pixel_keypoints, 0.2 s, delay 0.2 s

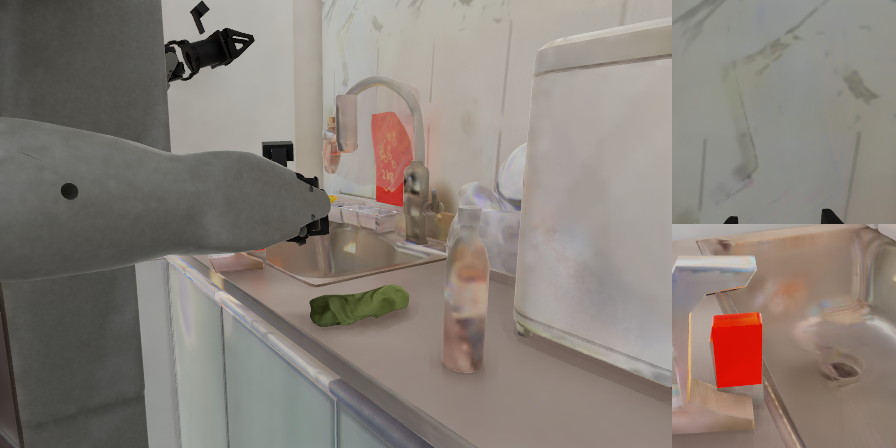R -92 -9 737, -20 4 98, 98 -7 20, 89. L -215 -440 1128, 75 -43 50, 58 5 -82, 30. Camera 1002, 0 -98 -18

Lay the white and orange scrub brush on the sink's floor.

R447487507399495497467488509 L368242502416218499406228504
